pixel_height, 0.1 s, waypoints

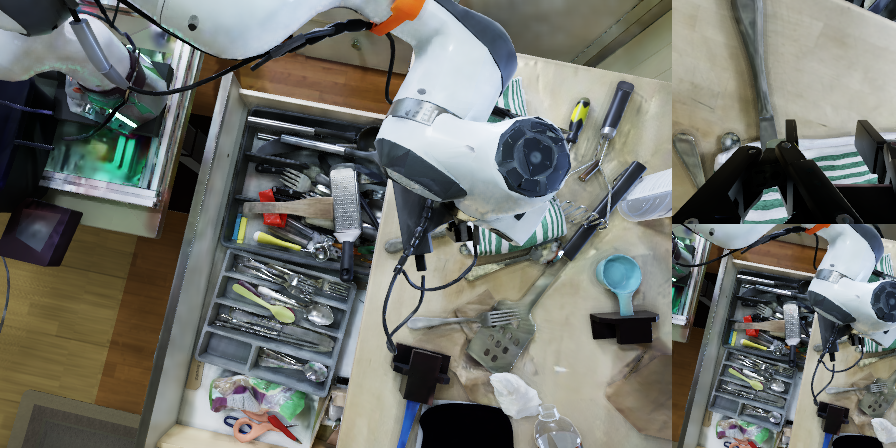R 186 671 108, 5 100 4, -14 -3 99, 47. Camera 750, 0 99 11, 100 0 0

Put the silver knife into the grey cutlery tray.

R437226071495489506499
